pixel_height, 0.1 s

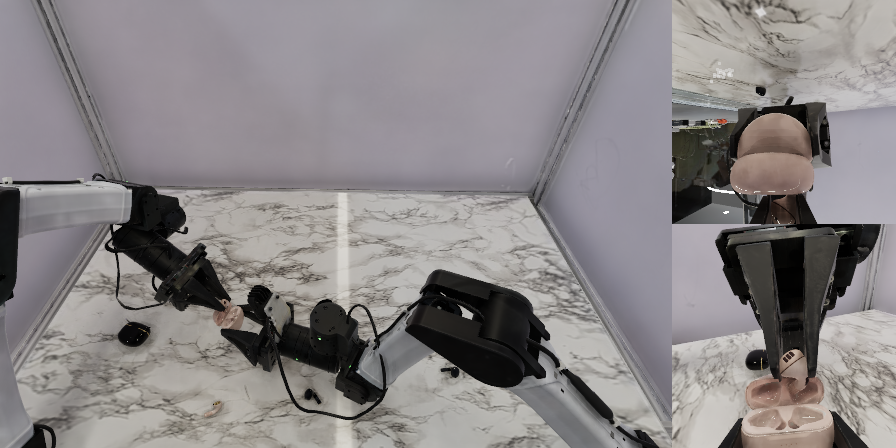R -165 587 412, -95 -3 32, 32 1 95, 49. L -187 546 426, 79 53 -31, 39 -4 92, 16. Camera 673, 1 66 75, 100 -2 0

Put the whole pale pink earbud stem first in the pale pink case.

R237321086500502500489 L214297130500499503498
